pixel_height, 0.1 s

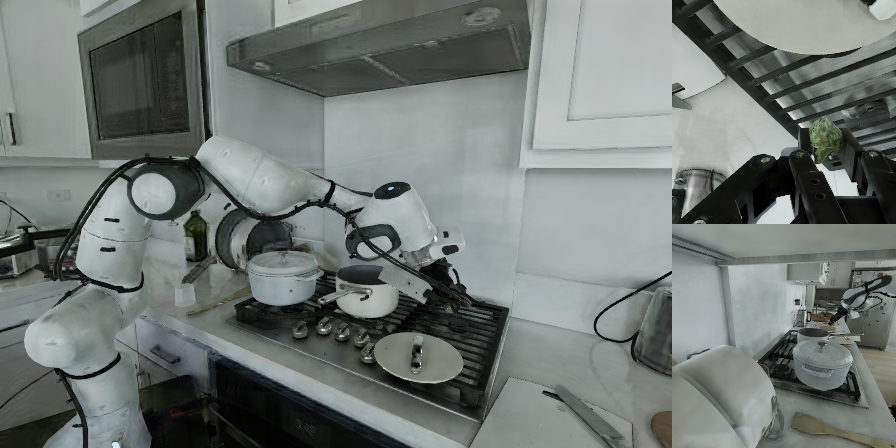R 277 320 732, 49 83 28, -46 -2 89, 23. Camera 477, 0 17 99, 100 0 0

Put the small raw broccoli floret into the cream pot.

R431293173497503504499
